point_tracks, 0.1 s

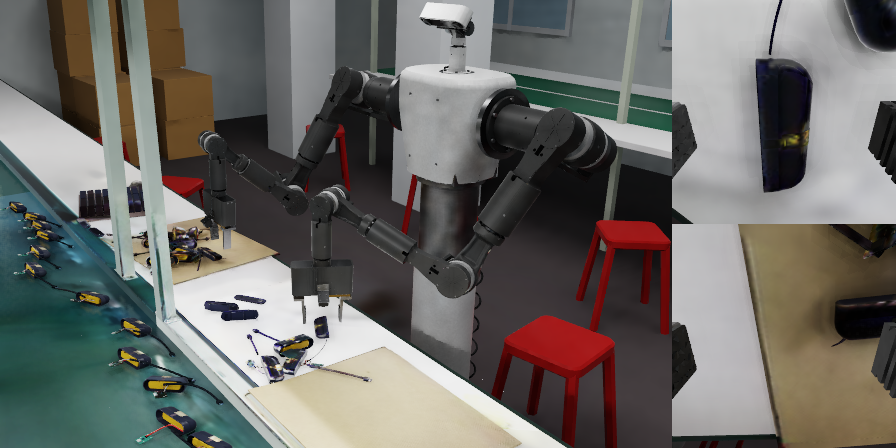R -340 47 2159, -1 94 34, -54 -29 79, 80. L -34 224 1780, 0 94 35, -100 3 -9, 80. Camera 872, 0 -94 -34
0: (219.1, 201.2, 2.118)
1: (227.9, 245.3, 2.119)
2: (213.7, 234.8, 2.198)
10: (321.9, 271.2, 1.738)
11: (301.5, 317.3, 1.775)
12: (342.6, 315.6, 1.784)

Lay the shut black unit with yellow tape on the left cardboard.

0: (218.7, 201.0, 2.120)
1: (227.6, 245.0, 2.121)
2: (213.4, 234.6, 2.200)
10: (322.2, 272.2, 1.749)
11: (306.8, 317.8, 1.788)
12: (337.9, 316.5, 1.794)
